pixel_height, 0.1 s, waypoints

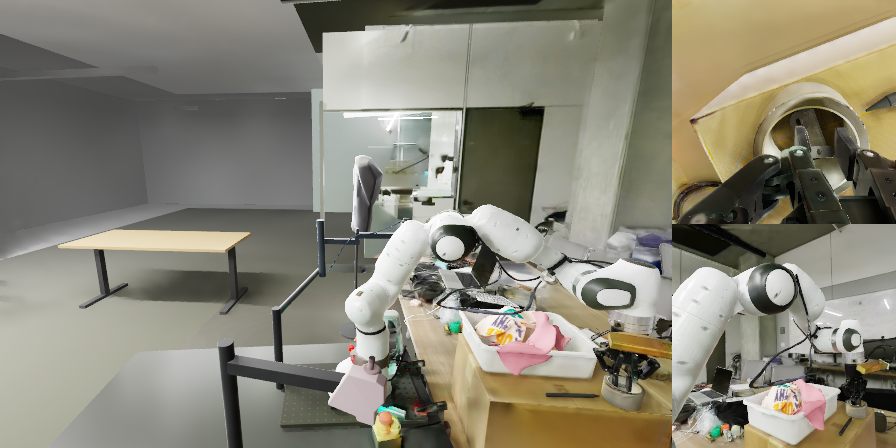R 778 599 754, 4 100 1, -89 3 45, 20. Camera 913, 0 20 98, 100 0 0

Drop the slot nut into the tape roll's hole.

R623390294499501498480
